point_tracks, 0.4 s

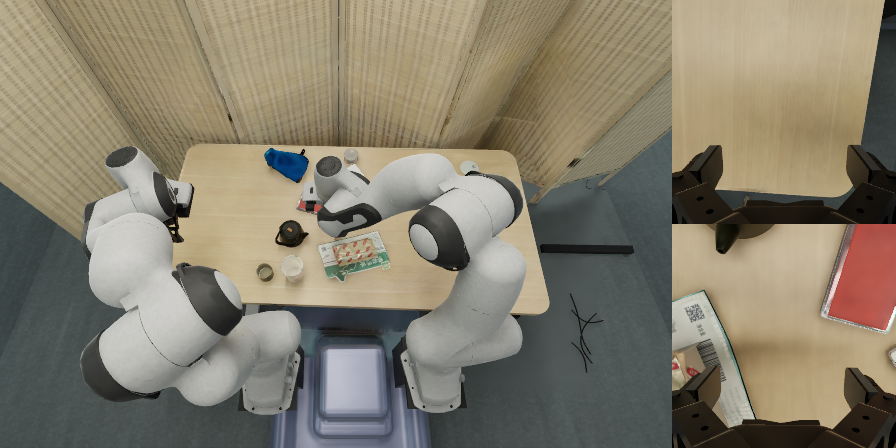R -11 -31 1220, 2 37 93, 3 -93 37, 85. L -459 7 1041, 2 47 88, 3 88 -47, 85. Camera 1173, -1 -47 -88
0: (331.7, 200.3, 1.109)
1: (332.4, 229.2, 1.200)
2: (333.5, 201.8, 1.239)
10: (164.6, 205.7, 0.935)
11: (179.4, 242.3, 1.017)
12: (185.7, 211.1, 1.066)

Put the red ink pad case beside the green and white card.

0: (309.3, 181.7, 1.175)
1: (308.9, 209.1, 1.271)
2: (318.1, 184.3, 1.303)
10: (164.5, 205.7, 0.935)
11: (179.4, 242.3, 1.016)
12: (185.7, 211.2, 1.066)
